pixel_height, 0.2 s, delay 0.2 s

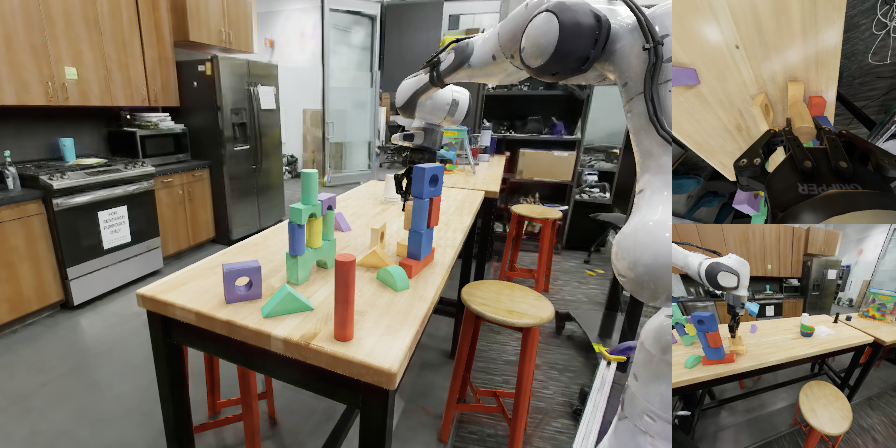R 213 270 1009, -15 97 -18, 79 1 -61, 39. Camera 399, 0 30 95, 100 -1 0

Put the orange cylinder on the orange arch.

R411214113499499501461
